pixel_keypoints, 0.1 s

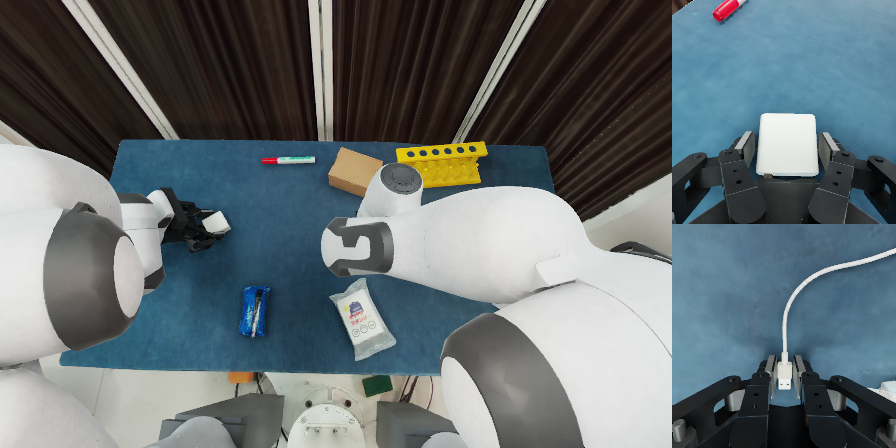R 66 55 899, -12 40 91, 29 89 -35, 16. L -304 1 918, 54 -4 84, 54 79 -31, 58. Camera 879, 0 -36 -93

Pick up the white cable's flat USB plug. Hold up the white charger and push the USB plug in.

R538505500526528497529540503 L334504500381509506374492493
